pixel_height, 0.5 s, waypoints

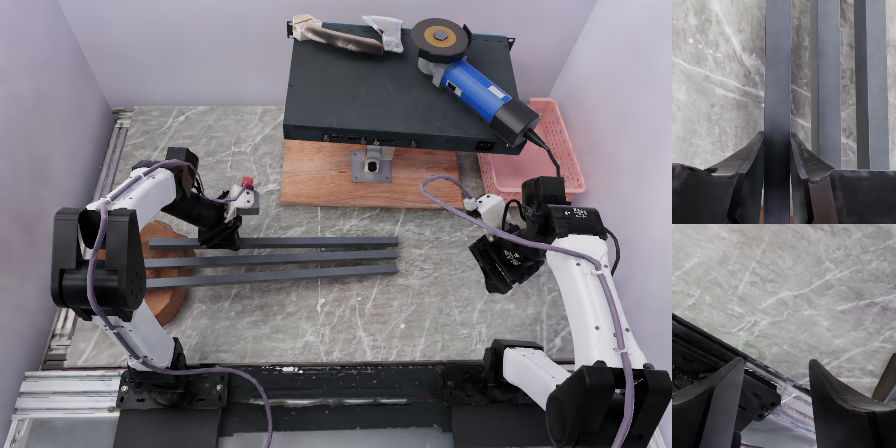R 318 808 382, -20 95 26, 80 1 60, 49. L -192 875 492, 66 75 3, 14 -8 -99, 18. Camera 958, 2 85 52, 100 -2 0

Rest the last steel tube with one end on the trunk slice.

R499278149500500501499 L235239079504499501482
